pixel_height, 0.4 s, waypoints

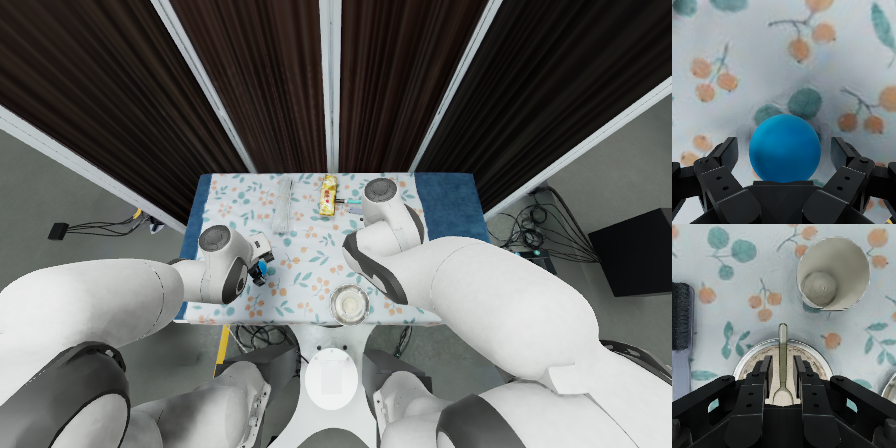R 148 770 263, 16 99 -1, -10 1 -100, 19. L -269 841 182, 0 100 1, 51 1 -86, 81. Camera 881, 0 92 38, 100 0 0

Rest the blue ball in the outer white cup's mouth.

R387242118500500501499 L257269040500500500439
